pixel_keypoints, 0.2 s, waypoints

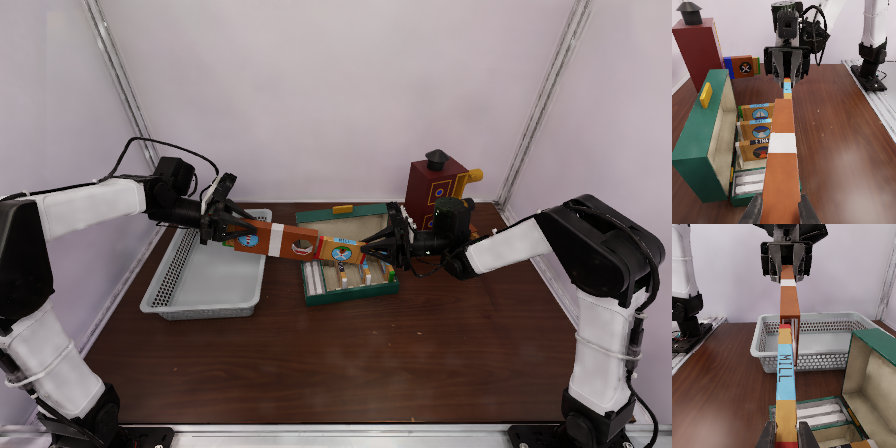R 67 49 700, -100 5 2, -1 -63 78, 12. L -177 4 667, 96 21 18, 2 63 -78, 21. Camera 659, 0 -77 -63

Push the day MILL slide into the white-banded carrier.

R584529500531538507529528494 L357486499415507512417499487
